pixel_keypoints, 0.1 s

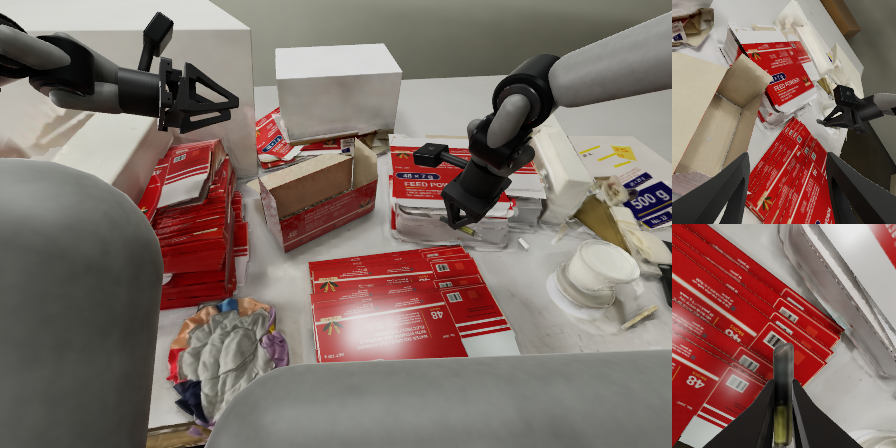R 207 -5 570, -8 60 79, 71 -53 47, 10. L -164 -174 498, 86 0 50, 50 -7 -86, 49. Base. Camera 543, 1 -68 -73

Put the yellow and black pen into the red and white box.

R633405496603490498608480491 L298304500397313496387340504
